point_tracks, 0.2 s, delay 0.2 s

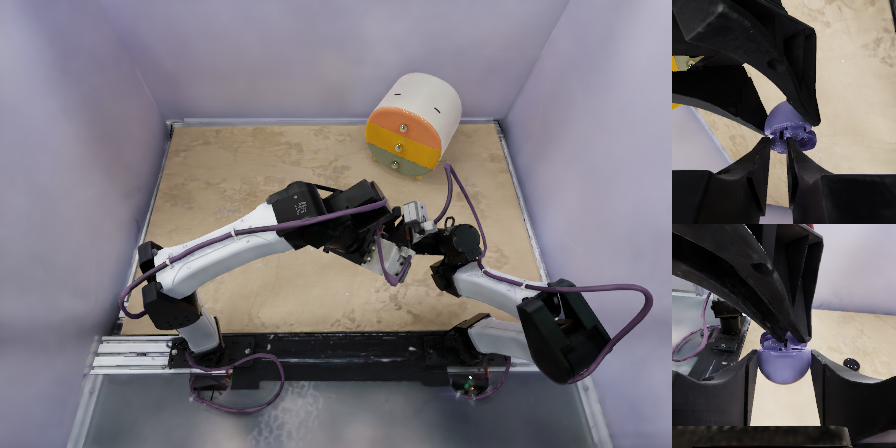R 45 43 765, -98 -6 -21, -4 -91 42, 49. L 33 31 745, 41 21 89, -41 91 -3, 15. Camera 950, 0 -49 -87
0: (412.0, 247.0, 0.789)
1: (359.0, 260.4, 0.750)
2: (356.9, 229.3, 0.779)
10: (326.8, 227.2, 0.639)
11: (349.0, 247.5, 0.744)
12: (356.1, 231.5, 0.746)

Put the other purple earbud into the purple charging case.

0: (412.0, 247.3, 0.791)
1: (358.3, 250.5, 0.761)
2: (357.5, 239.0, 0.772)
10: (325.9, 227.0, 0.638)
11: (346.7, 250.9, 0.743)
12: (356.8, 227.9, 0.745)
